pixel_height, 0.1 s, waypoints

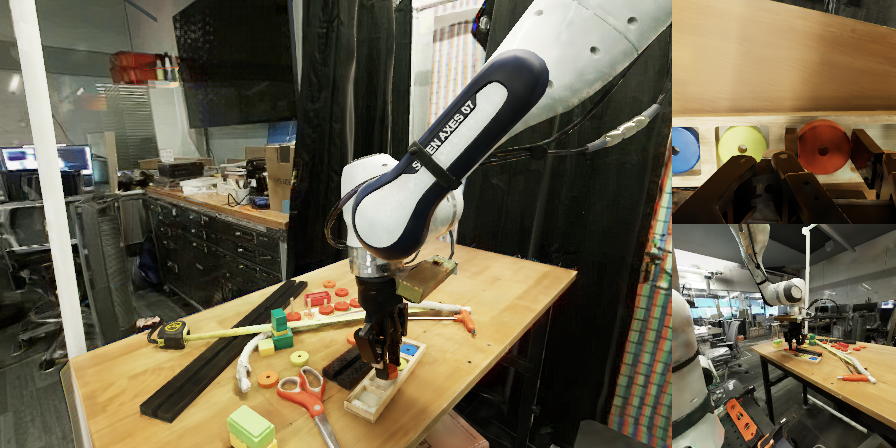R 77 377 501, 11 99 -10, -61 -1 -80, 35. Camera 423, -1 25 97, 100 3 0

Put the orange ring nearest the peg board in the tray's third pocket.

R386365043502496500465
